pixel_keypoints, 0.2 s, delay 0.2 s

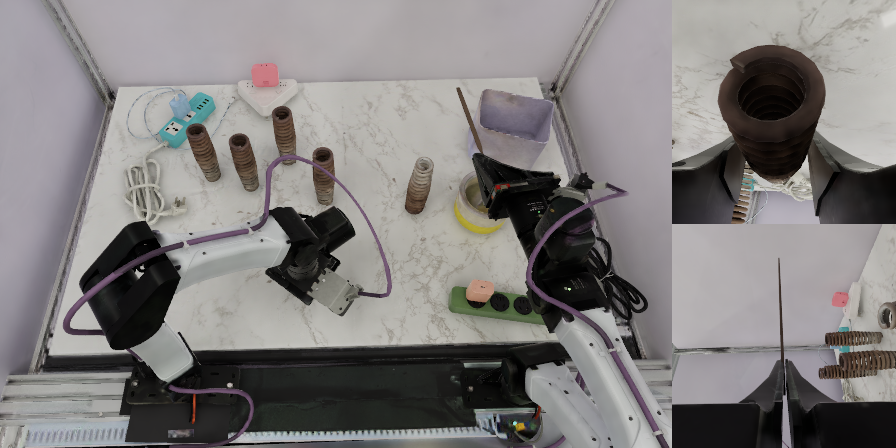R 238 -102 786, -16 -85 51, 1 51 86, 3. L -90 81 964, -2 31 95, -59 77 -26, 48. Camera 936, -1 -49 -87

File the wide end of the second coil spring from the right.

R672500500649400502645410497 L443548499436582499444569490
